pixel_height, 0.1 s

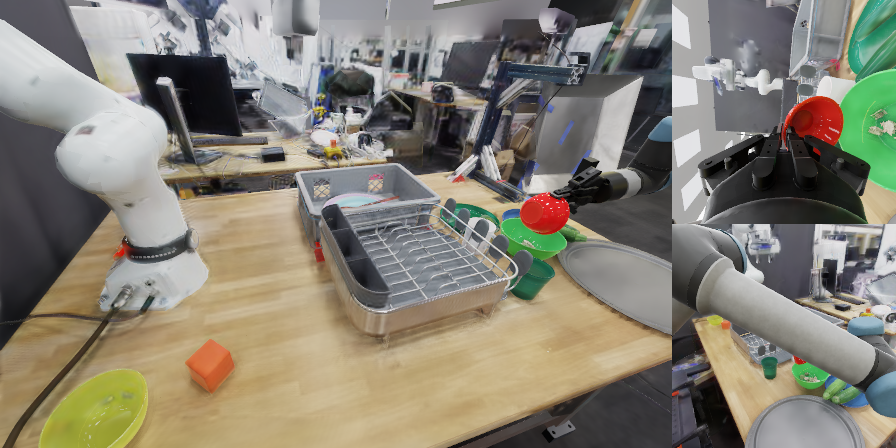R 547 305 595, -97 8 -23, 6 99 9, 6. Camera 500, 1 55 83, 100 -1 0

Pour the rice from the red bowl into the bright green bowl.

R566201194516494471494
